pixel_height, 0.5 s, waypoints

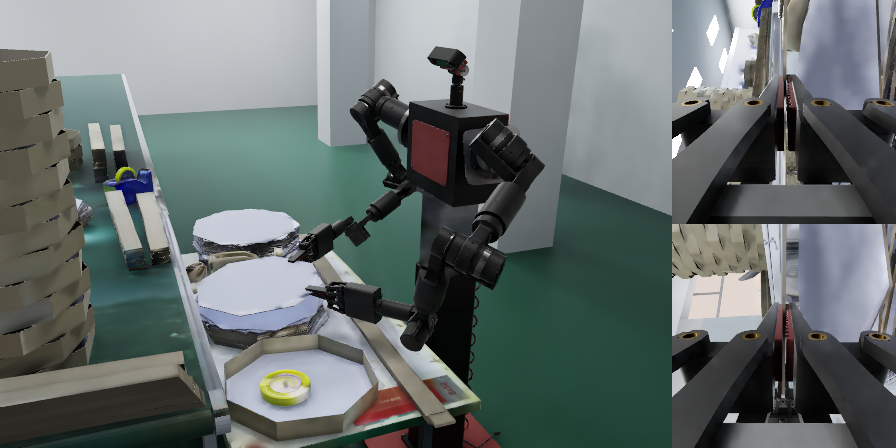R -136 791 1824, -49 5 -87, 7 100 2, 2. L -69 790 1612, -83 6 55, 8 100 2, 2. Camera 921, 0 34 94, 100 0 0

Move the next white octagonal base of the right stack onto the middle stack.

R294270099506500498518 L312300100496500494518
